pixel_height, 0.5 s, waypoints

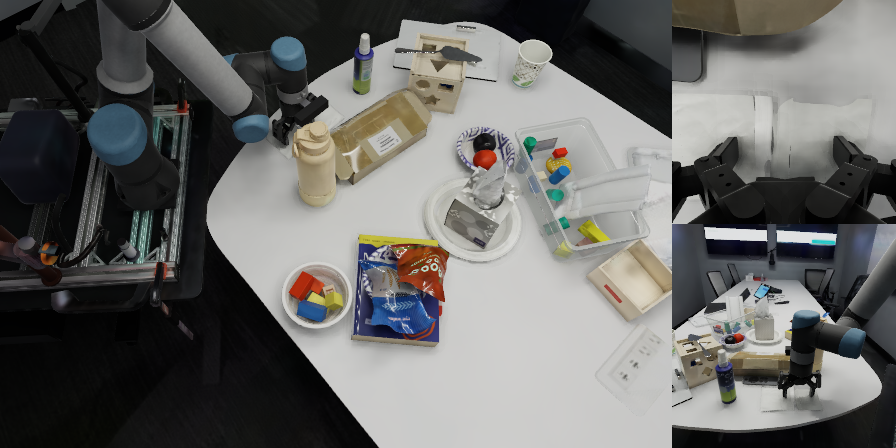R -104 1105 850, 1 100 0, -71 1 -70, 85. Camera 1116, 0 89 46, 100 0 0

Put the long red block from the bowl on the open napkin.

R297123054500500500501
